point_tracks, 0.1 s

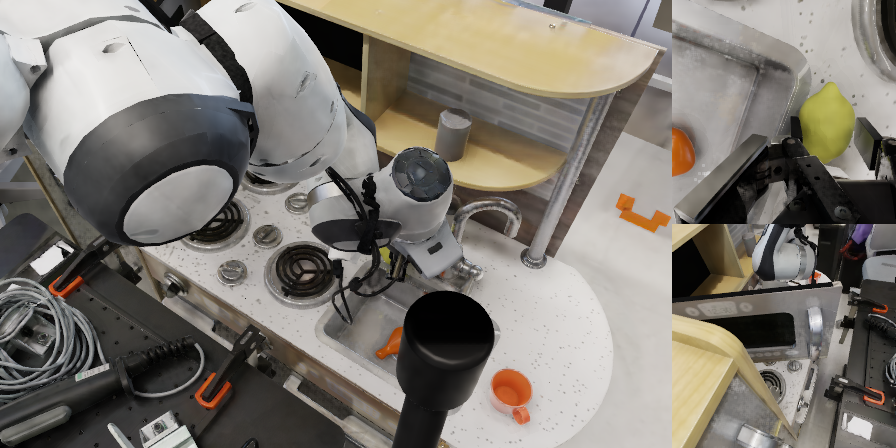R 107 50 978, 2 31 95, 21 -93 30, 44. Camera 812, 0 -63 -77
0: (406.1, 232.3, 0.864)
1: (396.0, 271.4, 0.969)
2: (402.6, 235.8, 0.988)

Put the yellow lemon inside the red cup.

0: (405.3, 231.7, 0.864)
1: (397.5, 259.6, 0.974)
2: (399.9, 246.4, 0.981)
